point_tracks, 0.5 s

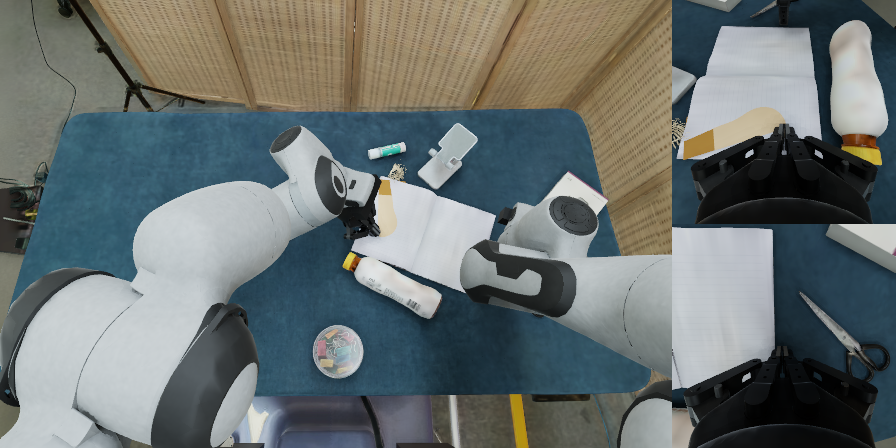R 343 105 866, -1 36 93, 93 34 -13, 1. L 86 13 898, 53 49 69, -36 87 -34, 1. Camera 868, 0 -36 -93
0: (511.9, 255.7, 0.754)
1: (484.2, 269.3, 0.867)
2: (493.5, 272.7, 0.864)
10: (346.5, 202.2, 0.815)
11: (371.5, 233.7, 0.894)
12: (374.5, 225.8, 0.901)

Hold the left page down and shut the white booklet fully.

0: (510.2, 254.5, 0.754)
1: (482.9, 268.2, 0.867)
2: (491.7, 271.4, 0.864)
10: (346.6, 202.3, 0.815)
11: (371.6, 233.5, 0.894)
12: (374.5, 226.0, 0.901)
